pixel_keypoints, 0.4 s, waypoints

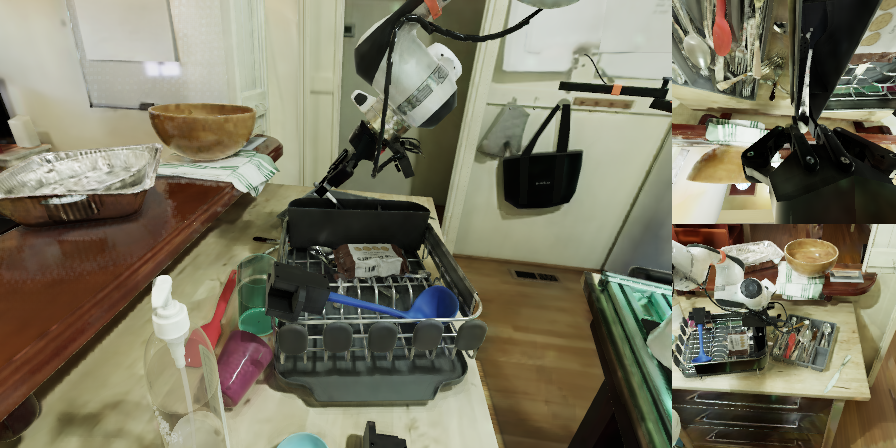R -29 -77 747, -67 65 37, -5 45 -89, 22. Camera 452, 4 -89 -45

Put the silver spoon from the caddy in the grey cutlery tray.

R522354468483417458483421484
